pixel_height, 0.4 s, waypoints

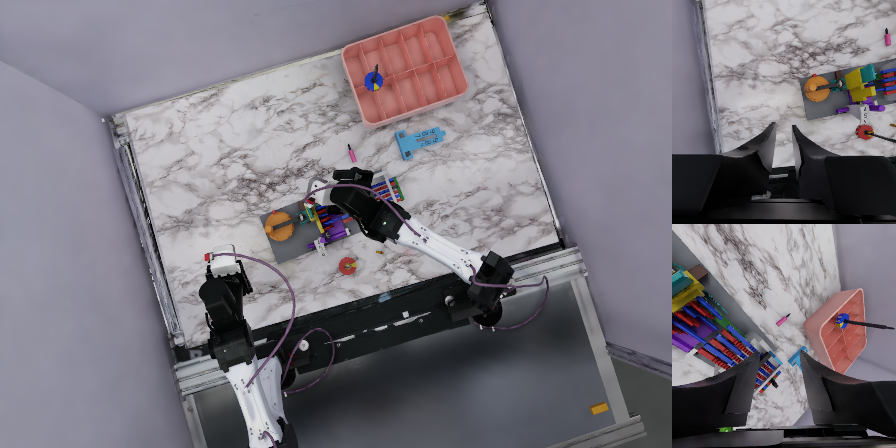R 34 1290 177, -40 75 53, 20 -49 85, 59. L -248 1235 -39, -14 66 74, 98 0 18, 22. Camera 1462, 0 100 5, 100 0 0

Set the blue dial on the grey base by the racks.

R358128185508553561501 L234265226503504500501
